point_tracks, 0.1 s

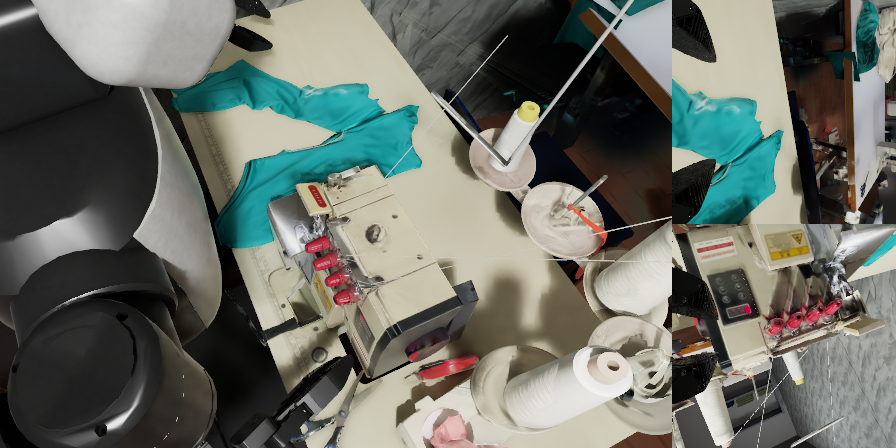R 7 184 650, 68 -58 45, 33 -30 -89, 33. L -124 -384 989, 82 23 52, 11 83 -54, 92. Camera 834, 0 -51 -86
0: (274.0, 433.1, 0.596)
1: (334.4, 364.2, 0.673)
2: (348.2, 362.2, 0.626)
10: (217.7, 5.4, 0.926)
11: (275.5, 50.9, 0.959)
12: (273.0, 16.0, 1.019)

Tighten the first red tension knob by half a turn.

0: (269.8, 423.9, 0.604)
1: (330.6, 355.7, 0.679)
2: (341.1, 351.9, 0.632)
